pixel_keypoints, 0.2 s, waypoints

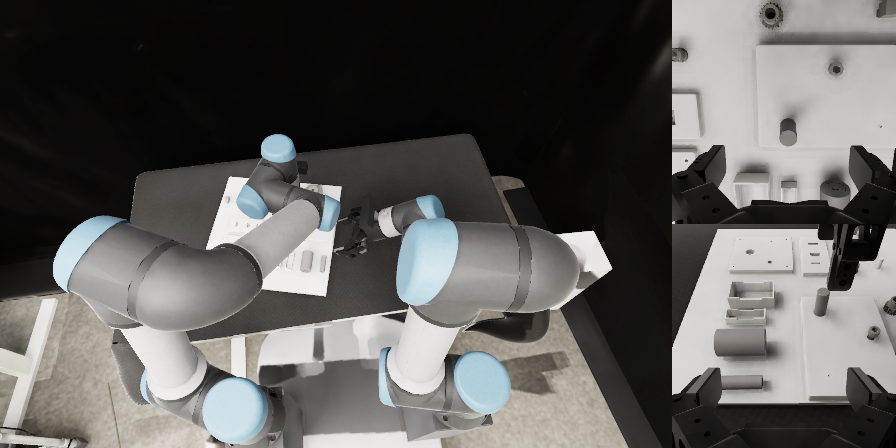R 10 36 1127, -77 24 59, 12 -85 51, 85. L -128 -24 1162, 1 52 85, 99 10 -8, 85. Camera 1085, -2 -51 -86

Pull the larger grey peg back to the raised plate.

R538504501501546499506493502 L450449494475488494436483495
